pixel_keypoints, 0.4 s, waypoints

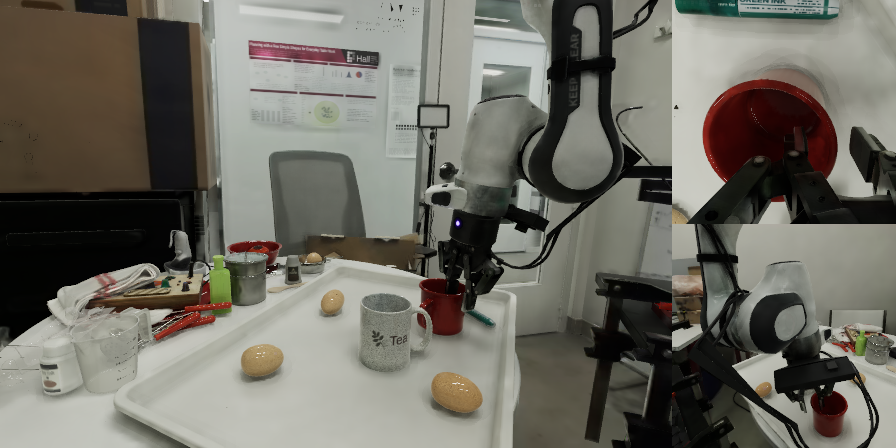R 219 135 647, -7 95 31, 40 31 -86, 38. Camera 326, 1 -98 -18

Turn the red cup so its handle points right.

R634520501612604498632624505
